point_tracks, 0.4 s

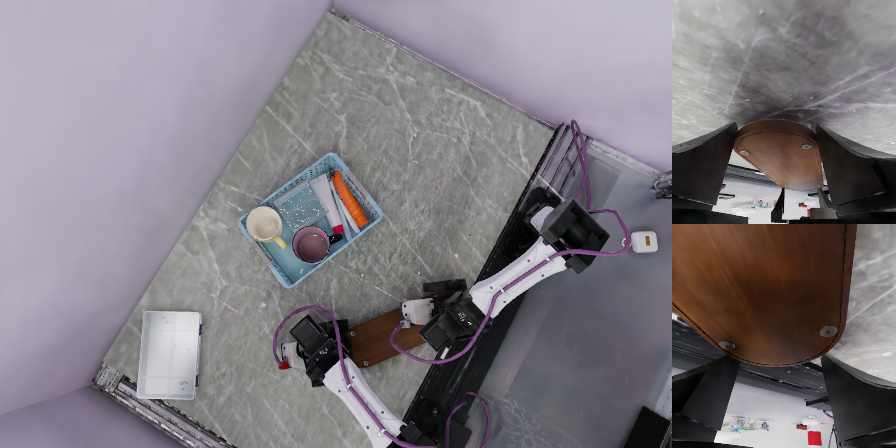R 297 209 1193, 1 16 99, -13 -98 16, 88. L 23 301 1175, 1 18 98, -13 -97 18, 88. Camera 1233, 1 -17 -99
0: (469.9, 309.5, 1.075)
1: (460.8, 331.4, 1.184)
2: (453.2, 286.9, 1.202)
10: (346.1, 352.7, 1.057)
11: (342.4, 326.1, 1.184)
12: (348.5, 371.9, 1.165)

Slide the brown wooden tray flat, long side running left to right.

0: (463.6, 286.5, 1.076)
1: (458.7, 309.4, 1.186)
2: (442.6, 267.4, 1.203)
10: (352.2, 352.5, 1.051)
11: (342.6, 325.9, 1.177)
12: (357.7, 369.7, 1.161)
